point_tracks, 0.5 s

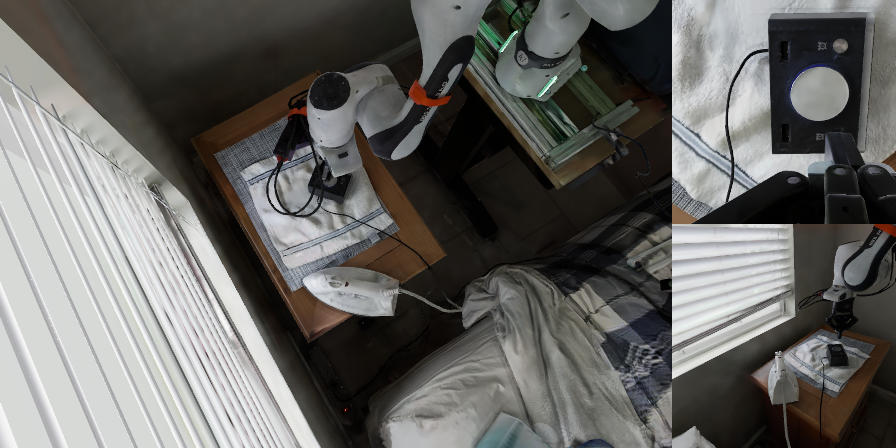R -6 -133 1066, 1 25 97, 35 -91 23, 1. Camera 1144, 0 -26 -97
0: (332.4, 147.7, 0.950)
1: (331.8, 172.4, 1.064)
2: (334.9, 164.7, 1.069)

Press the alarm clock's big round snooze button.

0: (329.4, 148.3, 0.950)
1: (328.7, 173.4, 1.063)
2: (331.6, 165.5, 1.069)
